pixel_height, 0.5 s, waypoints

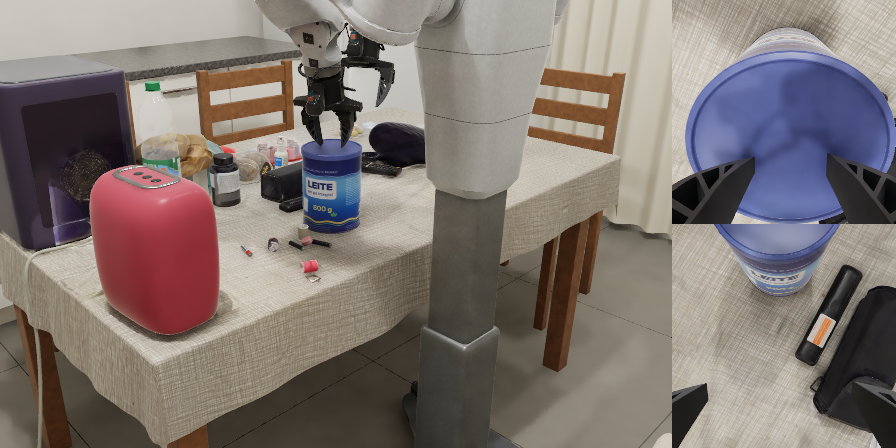R 55 335 1554, -9 97 -24, -93 0 37, 89. L -11 387 1388, 10 96 25, -93 0 37, 56. Camera 577, 0 39 92, 100 0 0

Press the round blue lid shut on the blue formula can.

R360101242500500500501 L323125237499500500533
